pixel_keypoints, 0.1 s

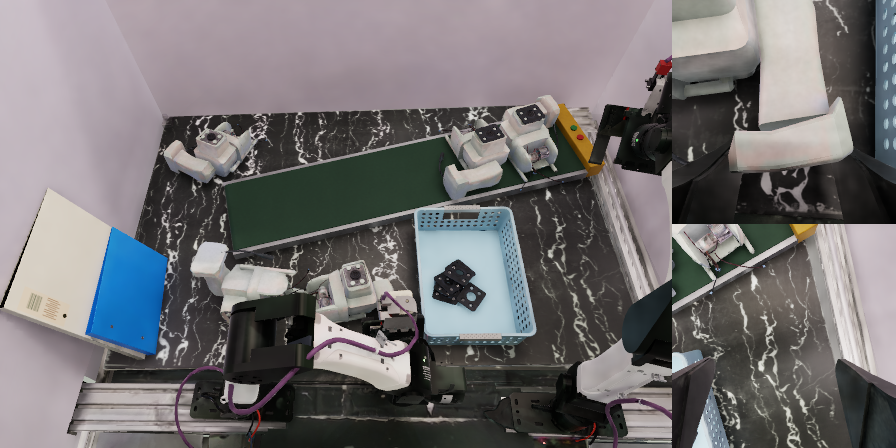R 523 -118 871, 23 -20 95, 96 21 -19, 89. L 107 217 949, -2 -45 89, 100 -6 0, 59. Camera 968, -5 -52 -85

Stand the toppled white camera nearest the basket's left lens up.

R810412500751395501818412499 L562728500572660500534664500
